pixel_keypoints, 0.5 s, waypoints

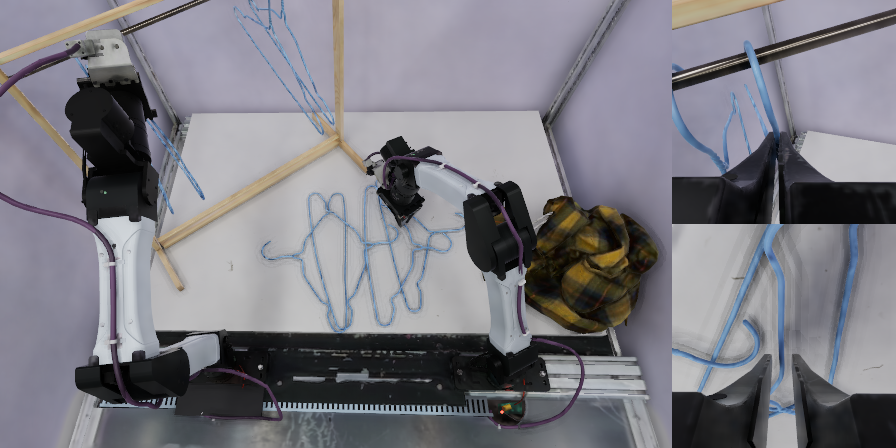R 173 -13 1068, -9 35 93, 80 -54 28, 17. L -353 -240 671, -30 -88 37, 94 -21 27, 3. Camera 962, -3 -49 -87

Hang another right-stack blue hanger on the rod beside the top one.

R577464505557497504570484506 L295368498292282497280284499
